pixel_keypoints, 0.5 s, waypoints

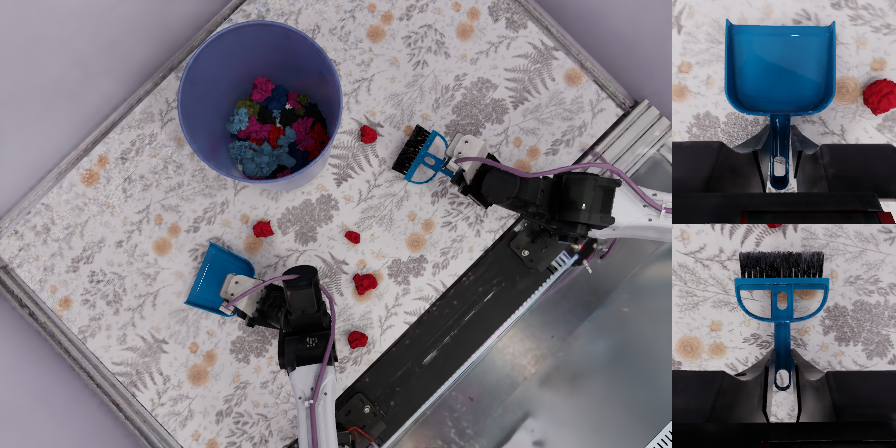R 229 -89 892, -56 -37 74, 51 -86 -4, 18. L -149 138 918, -74 -20 64, 35 -93 11, 21. Camera 970, 0 -4 -100

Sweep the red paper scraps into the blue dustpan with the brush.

R676460500619436500625421500 L463630481419588476416604480
